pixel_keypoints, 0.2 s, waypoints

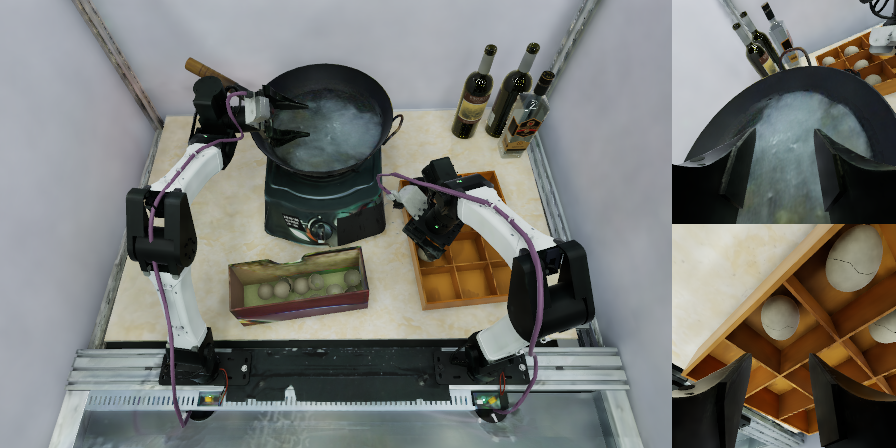R 235 51 966, -14 36 92, 62 -70 36, 53. L -73 -232 907, 100 -7 -2, 7 100 -3, 57. Camera 959, -4 -48 -88

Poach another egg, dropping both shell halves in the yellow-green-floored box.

R619506500591547502605518498 L415348493471369493467313492
